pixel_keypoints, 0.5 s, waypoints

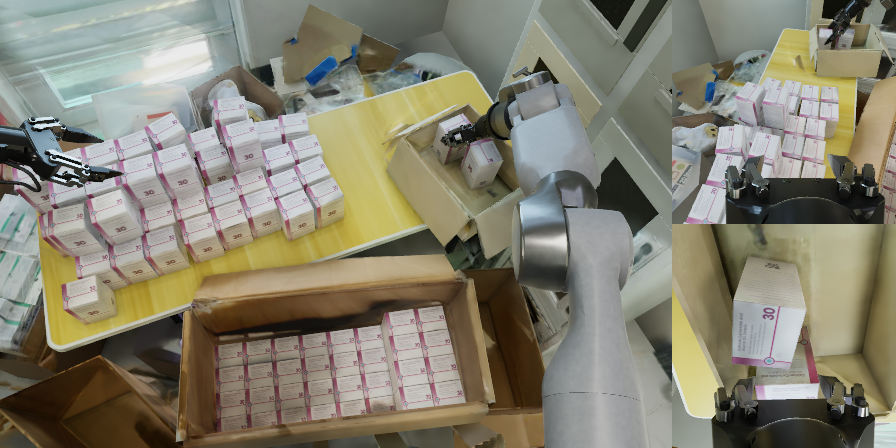R 261 -193 1138, -25 -4 97, -89 40 -21, 70. L -348 -102 800, 55 0 83, 57 73 -38, 72. Camera 997, 0 -46 -89

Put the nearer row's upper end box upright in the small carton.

R655326452645327459603353455 L191387500285430501262372499
